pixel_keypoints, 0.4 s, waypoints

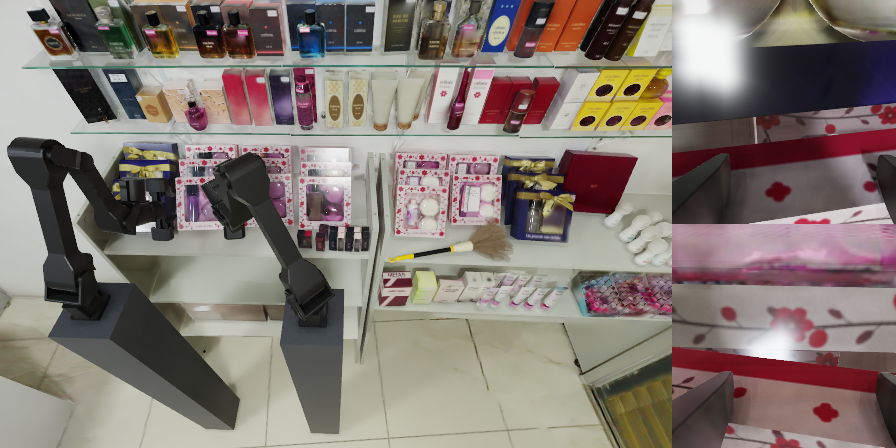R -325 -62 1098, -22 -21 95, 3 97 22, 59. L -510 -58 1094, 17 -21 96, -1 -98 -21, 60. Camera 906, 0 -63 -78

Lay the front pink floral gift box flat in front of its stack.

R395480491394449489396490492 L312483493339451491341493494
